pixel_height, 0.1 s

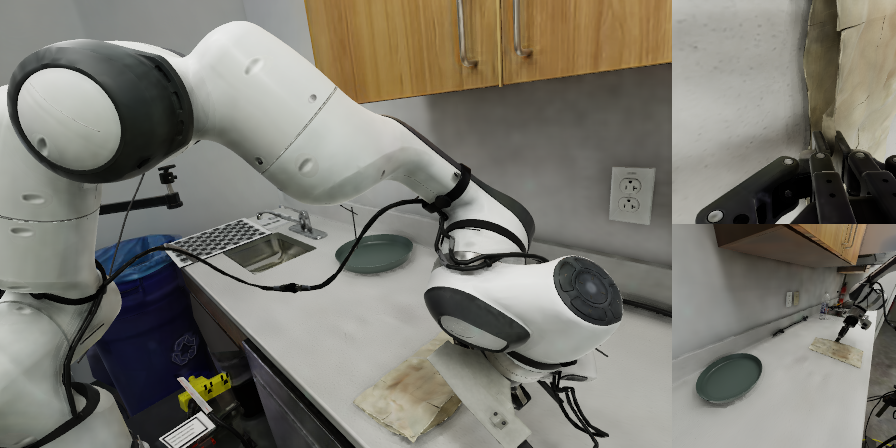R 150 483 514, -16 80 58, -50 -57 65, 9. Camera 525, -6 32 95, 99 17 0

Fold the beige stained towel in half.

R473379043500500500491
